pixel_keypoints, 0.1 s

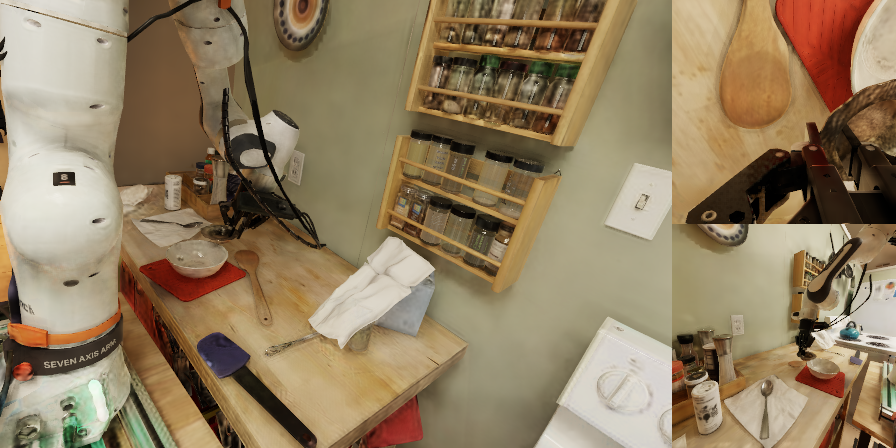R -267 24 969, -46 75 48, -83 -17 -53, 19. Camera 522, 19 -91 -37

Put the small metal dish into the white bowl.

R395462440381520433374520438
